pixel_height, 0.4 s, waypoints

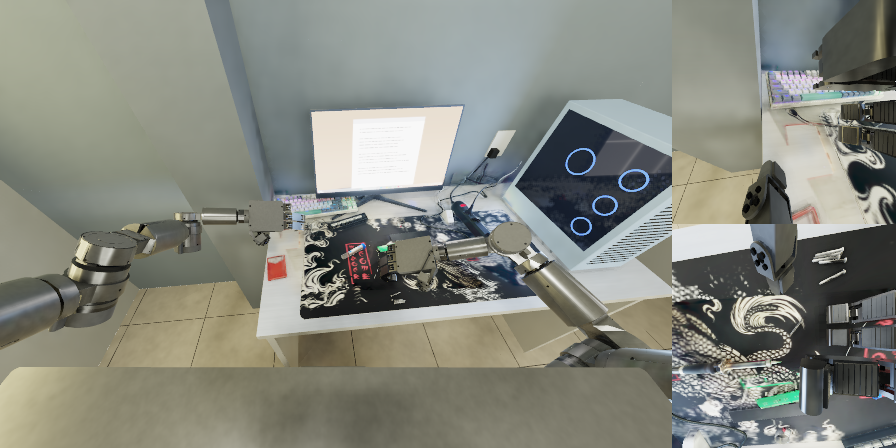R 233 647 382, 29 96 3, 76 -21 -61, 59, tips -61 -58 142, -74 -124 141, -51 -145 140, -5 -90 65. L -197 611 555, -22 90 38, 82 -4 57, 89, tips -60 65 141, -78 163 130, -56 190 129, -11 105 33. Base. Camera 686, 1 72 69, 100 -1 0

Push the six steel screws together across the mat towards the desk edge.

R408277038500496500502t501500500i500501500m500500500r500500500 L280229075500500500502t500501500i500500500r500500500 B500500500
